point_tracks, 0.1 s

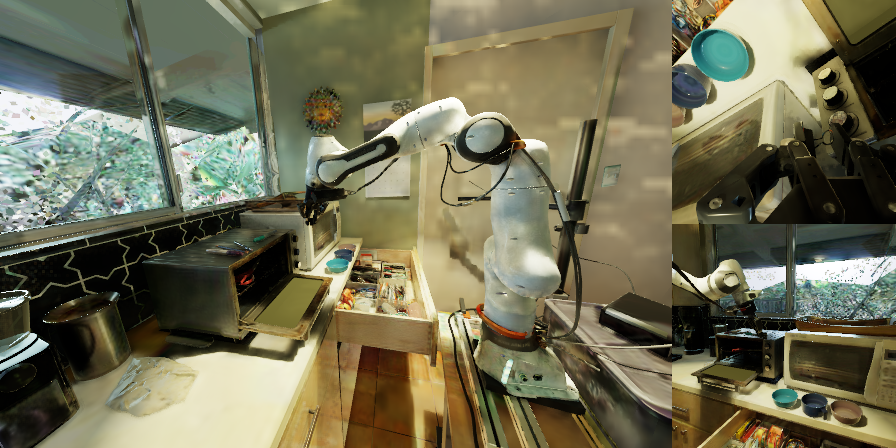R -105 -10 897, -18 84 52, -80 18 -57, 31. Camera 480, -5 -97 -23
0: (314.6, 195.7, 0.835)
1: (316.2, 220.6, 0.911)
2: (305.7, 222.7, 0.882)

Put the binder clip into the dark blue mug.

0: (323.3, 197.9, 0.868)
1: (320.6, 222.6, 0.934)
2: (316.9, 223.4, 0.922)
